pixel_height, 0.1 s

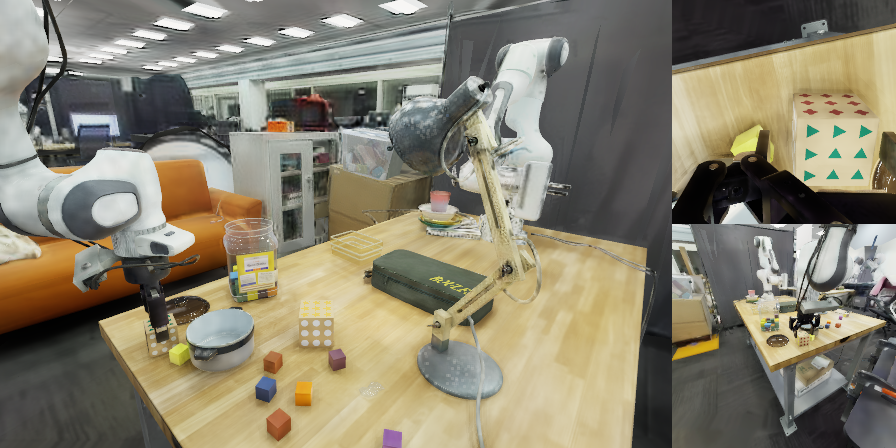R -344 393 564, 1 100 1, -57 0 82, 80. Camera 440, 0 29 96, 100 -1 0

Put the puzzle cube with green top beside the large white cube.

R163330037500500500499
